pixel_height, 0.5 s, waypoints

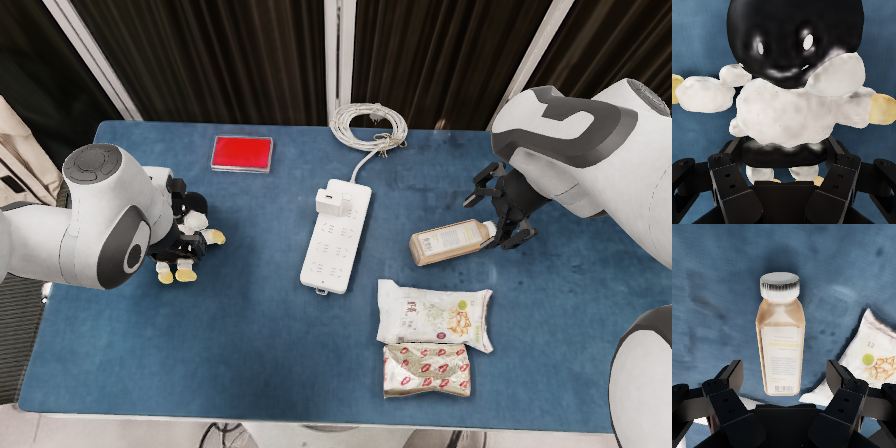R 259 754 335, -38 92 -10, 25 0 -97, 74. L -291 823 298, 1 100 -1, 100 -1 -3, 67. Camera 855, 1 91 40, 100 -1 0

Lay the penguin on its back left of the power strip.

R476225092500500500501 L176258019501500501460
